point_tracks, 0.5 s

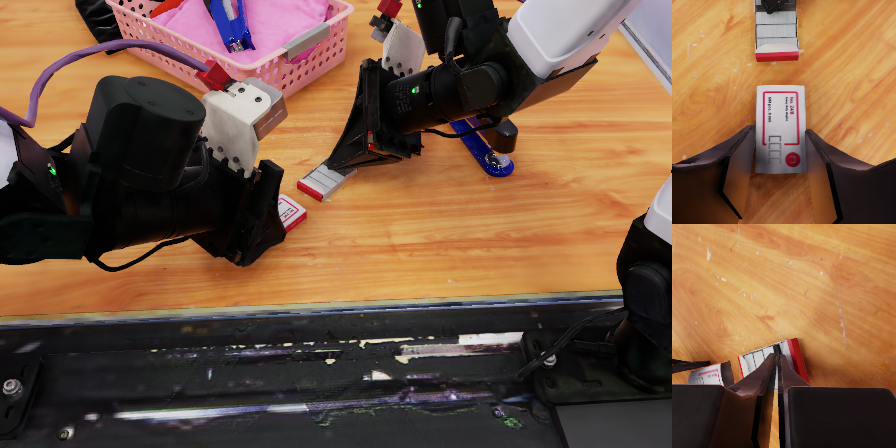R 3 -78 638, -73 11 67, 68 10 73, 2. L -74 -5 573, 57 -14 81, 75 49 -44, 38. Camera 437, 0 -68 -74
0: (426.2, 133.7, 0.557)
1: (332.1, 154.4, 0.629)
2: (345.2, 158.0, 0.646)
10: (170.3, 238.0, 0.476)
11: (284.4, 232.8, 0.560)
12: (245.7, 205.6, 0.586)

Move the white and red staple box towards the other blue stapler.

0: (427.5, 133.6, 0.555)
1: (334.3, 154.8, 0.630)
2: (347.5, 158.2, 0.646)
10: (150.3, 253.4, 0.466)
11: (267.9, 242.4, 0.551)
12: (229.9, 216.7, 0.575)
